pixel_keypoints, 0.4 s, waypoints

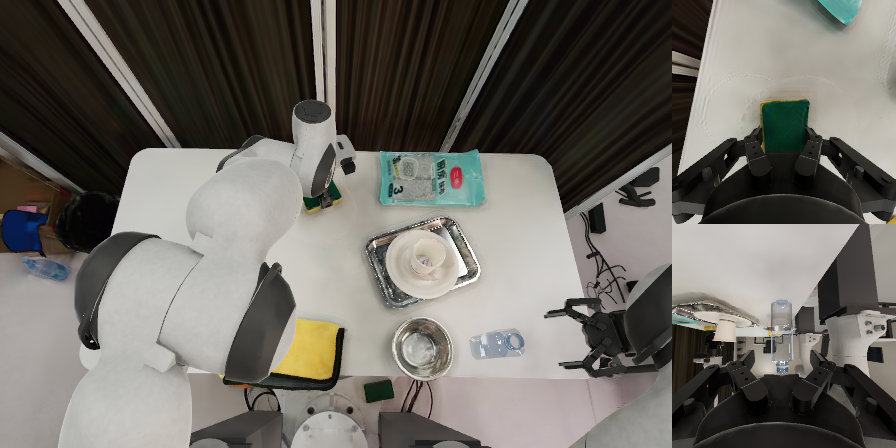R 438 231 731, -94 21 28, 9 92 -39, 85. L -44 -81 981, 0 39 92, 39 85 -36, 59. Camera 896, 1 -39 -92

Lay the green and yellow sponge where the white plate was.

R786660501709630502726716499 L481419499486463507480445492
